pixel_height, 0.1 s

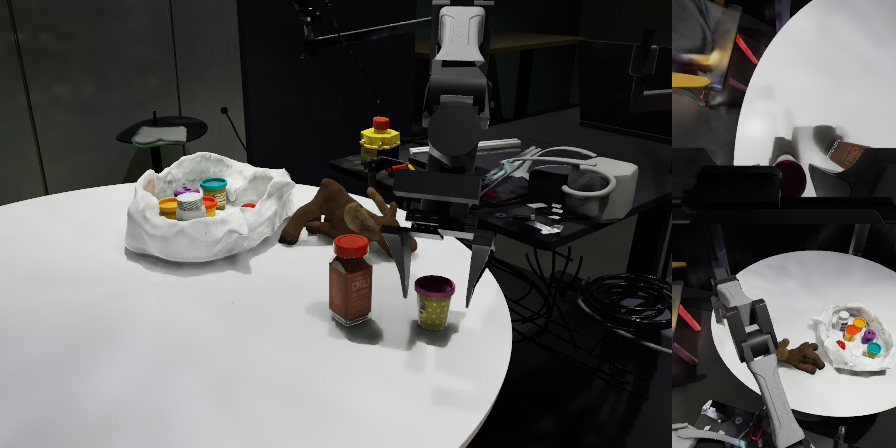R 127 368 681, -16 86 -48, -95 0 32, 74. Camera 414, 0 37 93, 100 0 0

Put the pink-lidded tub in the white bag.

R437294046500500500461
